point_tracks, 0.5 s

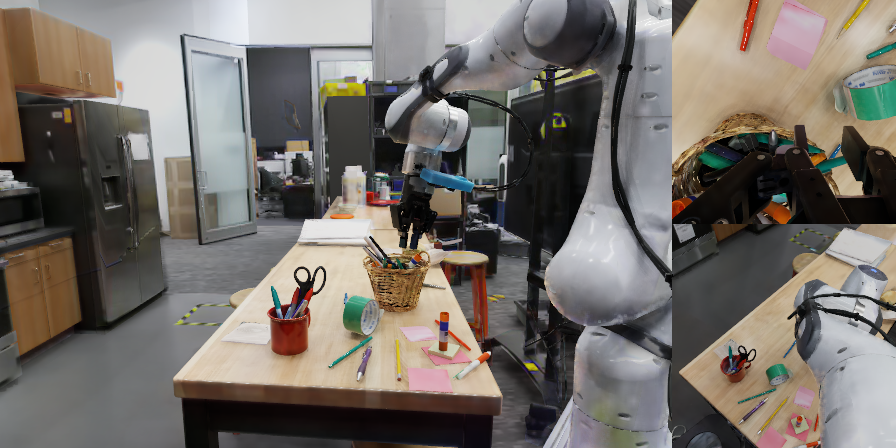R 174 48 1026, -16 99 3, -83 -12 -54, 28. Camera 421, -1 -98 -18
0: (416.7, 194.3, 1.023)
1: (416.0, 244.8, 1.039)
2: (401.1, 242.9, 1.013)

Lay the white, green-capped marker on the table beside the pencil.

0: (403.3, 180.5, 1.136)
1: (385.9, 223.3, 1.143)
2: (388.0, 220.4, 1.096)
